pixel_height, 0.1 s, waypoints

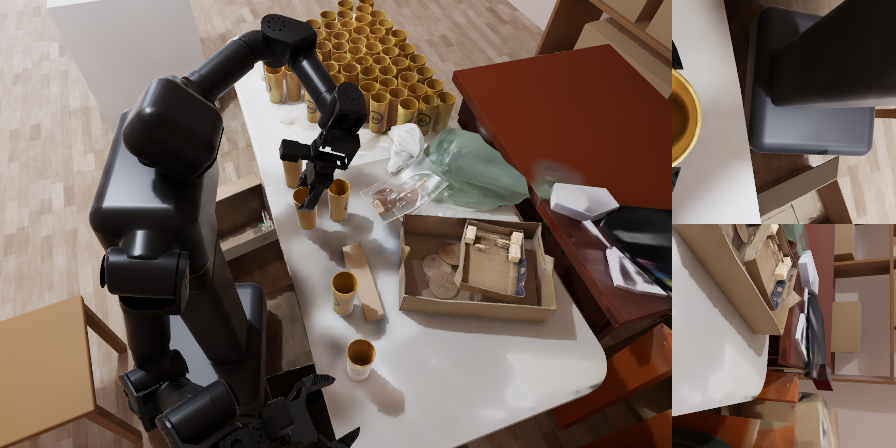R 36 915 230, 86 26 44, 45 0 -89, 94. L -87 1002 786, -42 90 -5, -12 0 99, 61. Camera 1154, 1 82 58, 100 -1 0

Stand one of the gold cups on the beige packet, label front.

L309206151500482500486
